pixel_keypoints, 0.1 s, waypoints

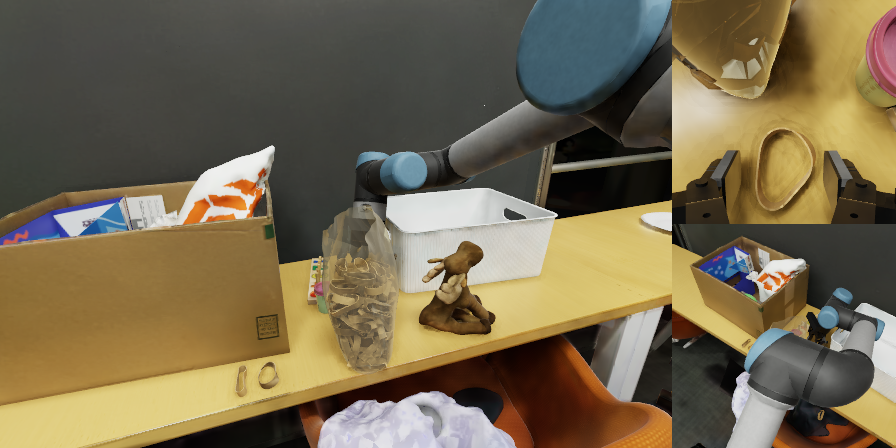R 61 146 741, -9 100 -1, -93 -8 36, 47. Camera 420, -4 -94 -34

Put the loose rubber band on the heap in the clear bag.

R530519499530599510522597487
